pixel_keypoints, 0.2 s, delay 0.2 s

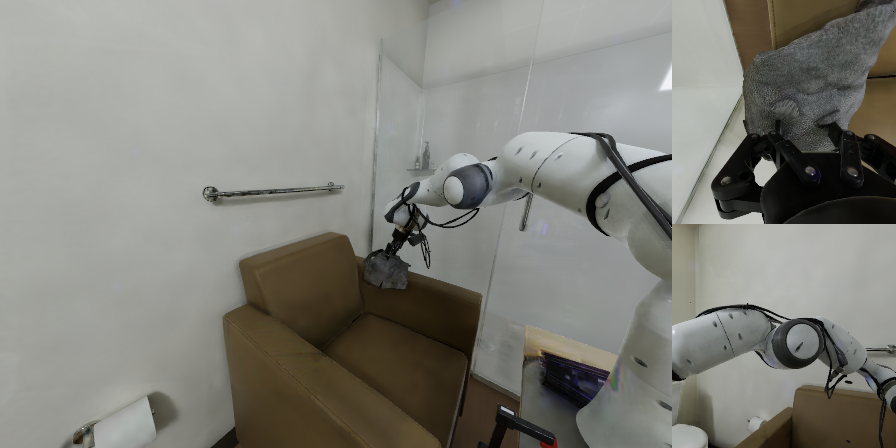R 282 169 1106, -26 85 46, -69 16 -70, 66. Camera 396, 2 -98 -21

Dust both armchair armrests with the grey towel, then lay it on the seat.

R562521501555548488550551511
